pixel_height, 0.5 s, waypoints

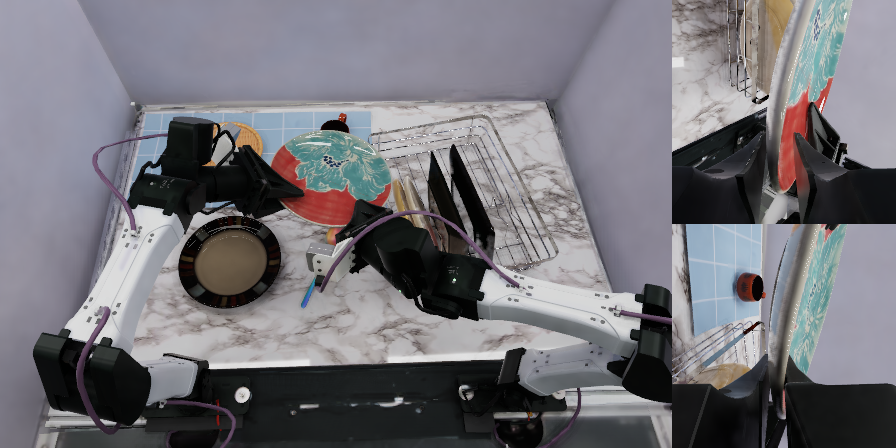R 41 685 429, -58 32 75, -8 -94 33, 9. L -73 667 449, 74 52 44, 46 -86 23, 22. Camera 953, 1 86 50, 100 -1 0

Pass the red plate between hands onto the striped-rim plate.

R357208271500500500491 L291194286501500500478
